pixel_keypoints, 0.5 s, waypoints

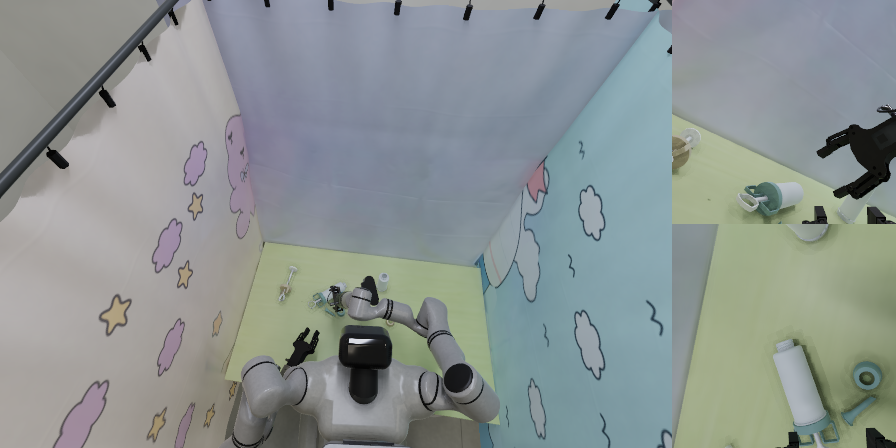R -8 290 1238, -24 20 95, 21 97 -15, 61. L -90 399 1168, 45 -69 56, 78 0 -62, 39. Camera 1321, -2 -55 -84

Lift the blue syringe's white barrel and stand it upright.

R491609497480596497491628495 L469730477493683464483681483
